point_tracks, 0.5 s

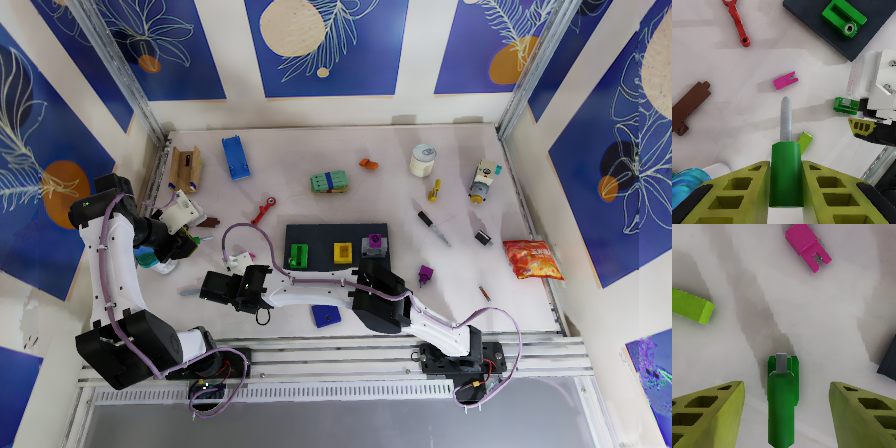R -214 166 944, -21 7 98, 89 -41 22, 50. L -332 43 840, 36 21 91, 65 65 -40, 16. Camera 949, -2 -51 -86
0: (251.7, 294.5, 0.827)
1: (239.5, 295.0, 0.936)
2: (265.0, 282.9, 0.951)
10: (147.0, 233.0, 0.731)
11: (194.3, 248.3, 0.833)
12: (186.5, 237.6, 0.848)

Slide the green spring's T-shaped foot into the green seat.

0: (251.7, 294.0, 0.824)
1: (248.4, 290.2, 0.939)
2: (255.7, 286.8, 0.943)
10: (147.0, 233.0, 0.731)
11: (192.5, 245.8, 0.836)
12: (188.2, 240.0, 0.844)
